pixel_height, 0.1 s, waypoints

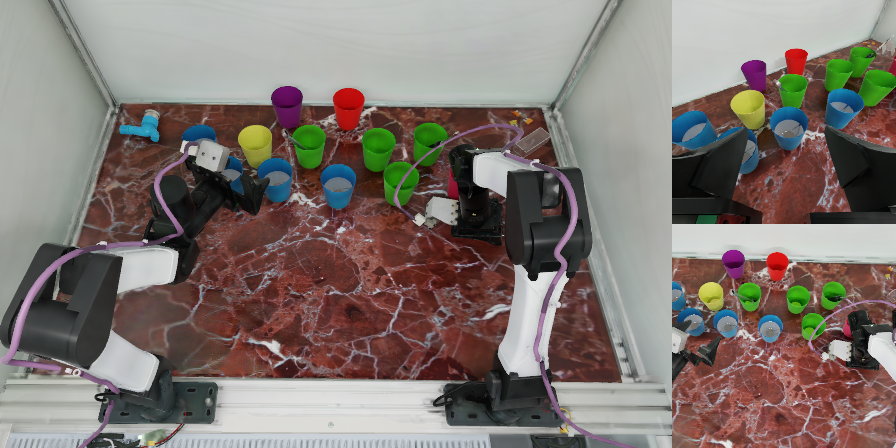R 351 908 520, 29 96 -4, -18 1 -98, 23. L -173 749 574, 50 3 87, 87 -1 -50, 90. Camera 923, 0 86 52, 100 -1 0

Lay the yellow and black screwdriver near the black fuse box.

R495237015499500500501 L245171174500500500500
